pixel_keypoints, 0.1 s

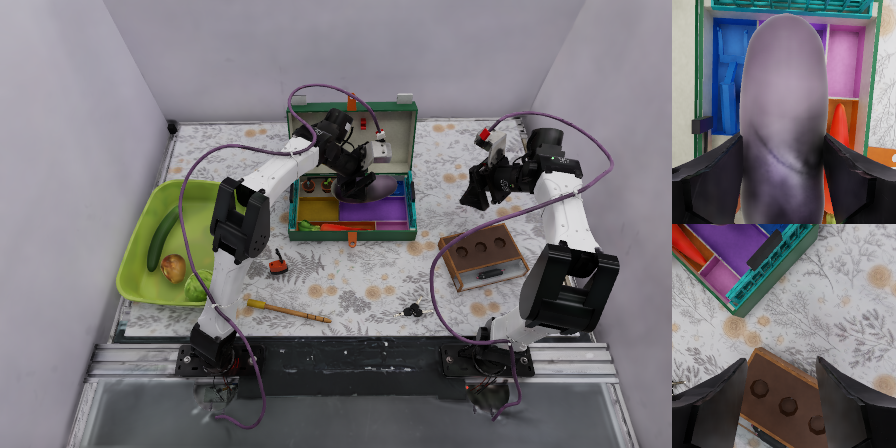R 316 -75 947, -57 -9 82, 72 -54 44, 54. L 72 -97 1051, 72 32 61, 5 86 -51, 59. Camera 972, -3 -51 -86

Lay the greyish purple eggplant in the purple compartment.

R682455500624466498644440502 L497420511530458518529441498
